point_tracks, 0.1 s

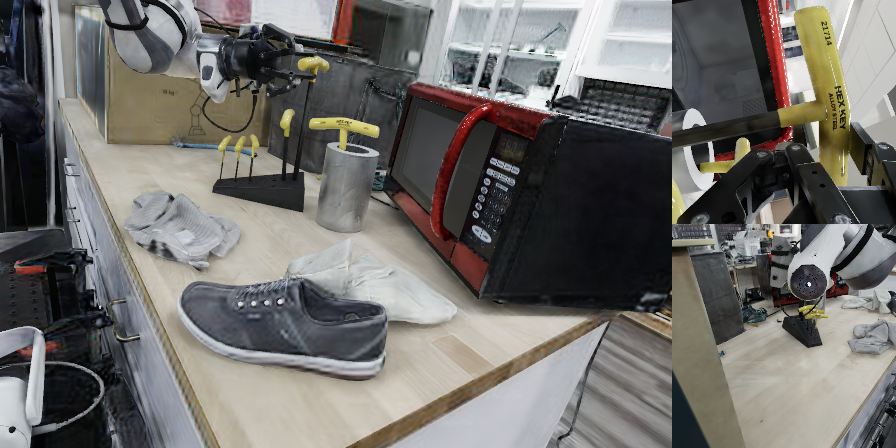R -51 -304 783, 96 17 -21, 3 -86 -51, 36. Camera 306, 17 -91 -37
0: (252.1, 60.5, 0.809)
1: (309.6, 80.8, 0.797)
2: (309.6, 49.7, 0.768)

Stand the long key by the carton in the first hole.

0: (251.9, 58.8, 0.808)
1: (309.4, 79.7, 0.798)
2: (309.6, 47.6, 0.768)
